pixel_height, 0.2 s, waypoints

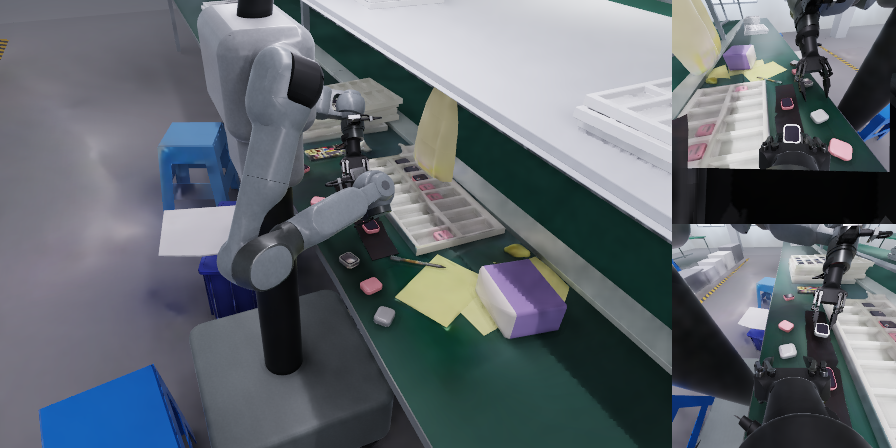R 8 827 1169, -27 71 65, 92 0 39, 72. L 67 836 1308, 10 71 -70, -99 0 -14, 42. Camera 878, 0 59 81, 100 0 0

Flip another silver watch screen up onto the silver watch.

R338218042500500500501 L358199027500500500483
